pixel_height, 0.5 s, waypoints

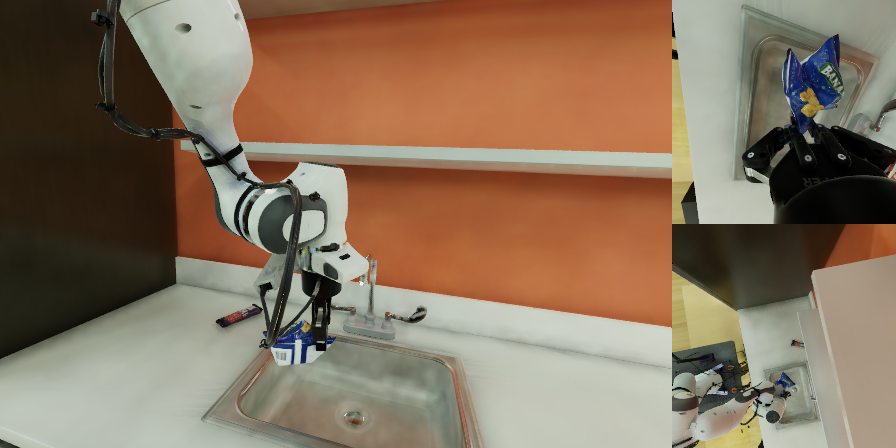R -12 321 525, 4 99 15, 3 -15 99, 25. Camera 549, 1 16 99, 100 -5 0

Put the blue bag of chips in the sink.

R342371160501500498499
